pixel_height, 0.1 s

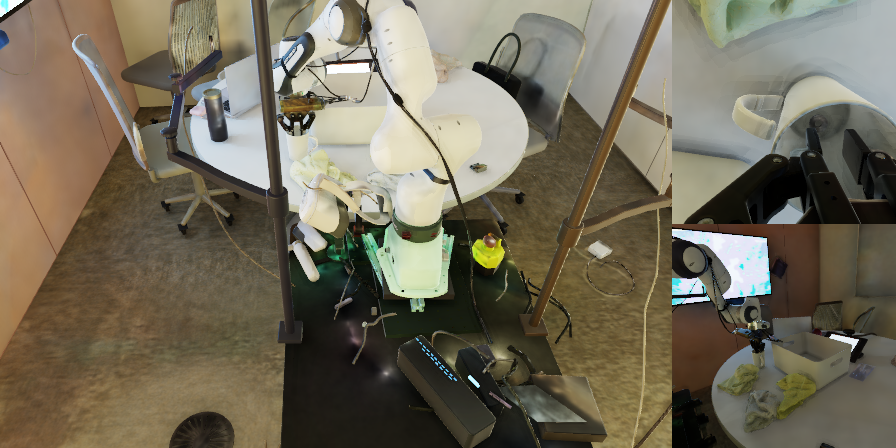R -136 892 1538, 0 100 0, -98 0 -18, 24. Camera 955, 0 64 76, 100 0 0

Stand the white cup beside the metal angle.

R297135067500500500501
